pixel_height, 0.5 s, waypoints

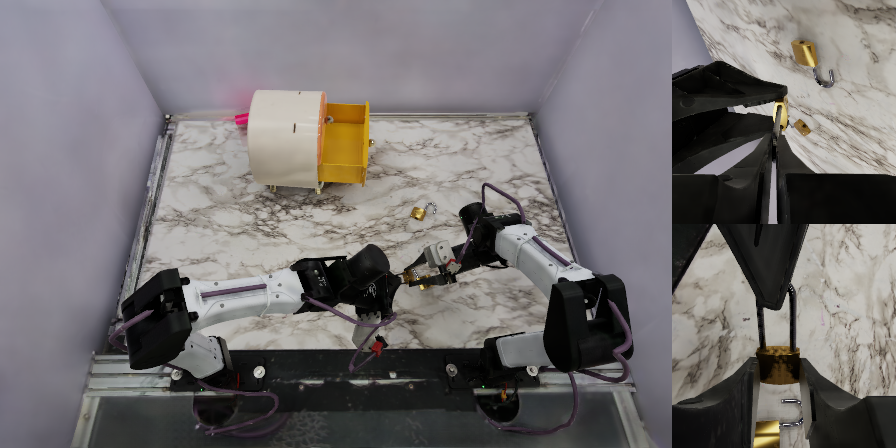R 172 846 341, -90 38 -19, -30 -26 92, 30. L 131 818 312, 71 70 8, -70 71 6, 4. Camera 962, 0 87 49, 100 0 0

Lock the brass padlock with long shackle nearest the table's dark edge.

R412275115500501499470 L393284147501500500496
